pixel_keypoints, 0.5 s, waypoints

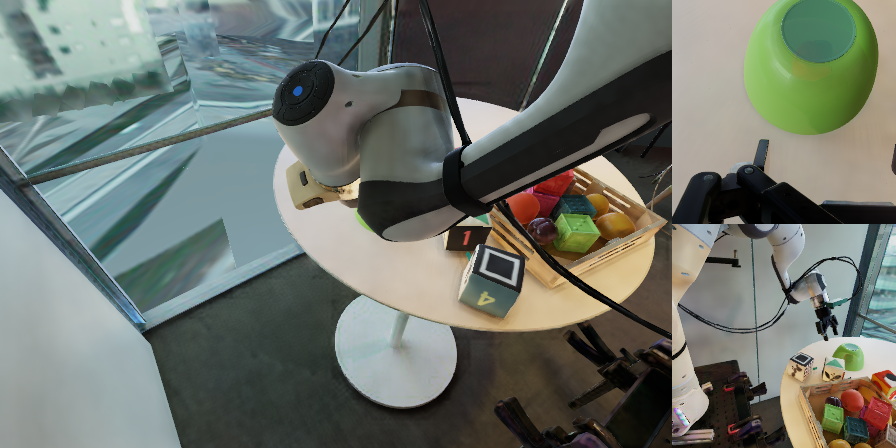R 68 -27 617, 30 28 91, 83 39 -39, 88. Camera 509, 1 -70 -71

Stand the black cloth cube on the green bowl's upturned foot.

R601446391567490400623521402
